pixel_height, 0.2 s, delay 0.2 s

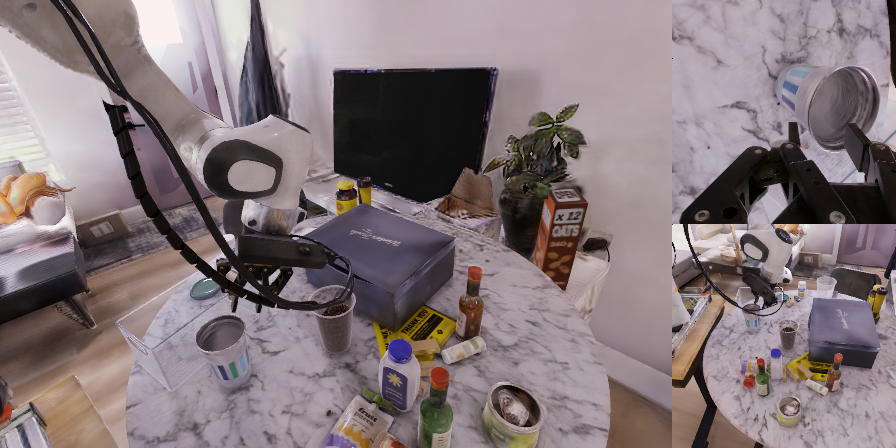R -205 411 477, -37 92 -14, -86 -40 -32, 42. Camera 579, -4 47 88, 100 9 0

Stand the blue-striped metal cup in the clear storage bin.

R248306165501500499499
